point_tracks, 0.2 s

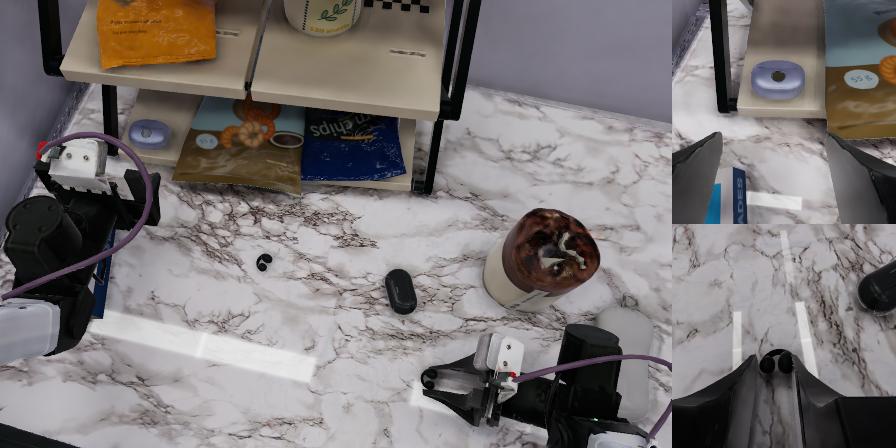R 133 207 730, -92 -18 35, 32 -85 42, 27. L -300 -71 778, 11 -82 56, 99 11 -4, 80. Camera 777, 0 -39 -92
0: (528.8, 405.4, 0.689)
1: (430.8, 396.0, 0.721)
2: (439.4, 362.3, 0.740)
10: (94.7, 244.8, 0.711)
11: (159.5, 177.5, 0.776)
12: (90.9, 170.2, 0.781)

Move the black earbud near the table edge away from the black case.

0: (542.1, 411.3, 0.635)
1: (437.8, 403.2, 0.680)
2: (444.9, 371.5, 0.697)
10: (94.6, 244.8, 0.711)
11: (159.8, 177.6, 0.776)
12: (90.6, 170.1, 0.781)
